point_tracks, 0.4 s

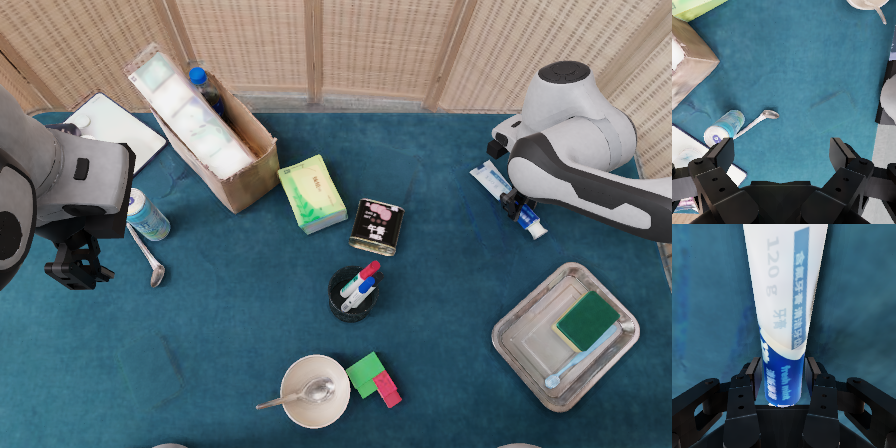R 384 -34 915, 15 58 80, 83 -52 21, 39. L -284 19 560, -2 36 93, 2 93 -36, 85. Camera 865, 2 -36 -93
0: (534.7, 167.7, 0.819)
1: (512.2, 214.7, 0.909)
2: (533.3, 200.2, 0.922)
10: (56.5, 200.8, 0.448)
11: (103.5, 280.1, 0.542)
12: (116.4, 201.3, 0.579)

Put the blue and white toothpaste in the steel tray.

0: (551.6, 154.1, 0.765)
1: (531.1, 201.0, 0.859)
2: (539.5, 196.7, 0.862)
10: (56.7, 200.7, 0.448)
11: (103.4, 280.3, 0.542)
12: (116.4, 201.2, 0.579)
